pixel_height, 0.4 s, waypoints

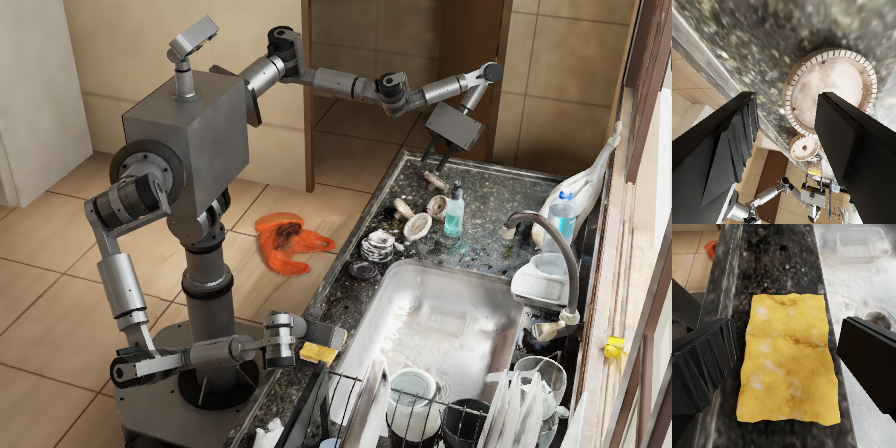R -30 1139 1241, 26 72 65, 93 0 -36, 72. L 277 1111 1936, -50 79 -34, 77 24 -58, 41. Camera 1181, 0 56 83, 100 0 0

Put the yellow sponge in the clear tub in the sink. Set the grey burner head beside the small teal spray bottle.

R322341027500500501500 L429170048500503500499
